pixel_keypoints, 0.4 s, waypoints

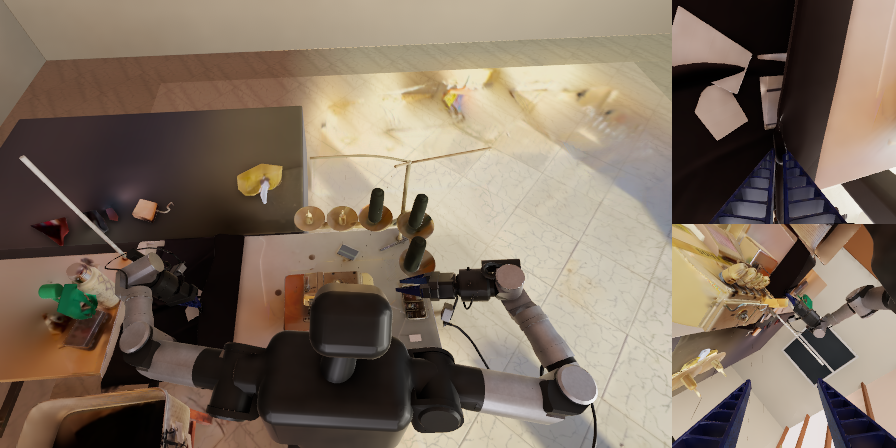R 188 179 1026, -92 14 37, -34 20 -92, 63. L -499 292 1284, 33 50 80, 93 -29 -20, 10. Camera 1313, -1 -56 -83

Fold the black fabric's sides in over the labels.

R607587500567584504562601496 L339608516364623516359624514
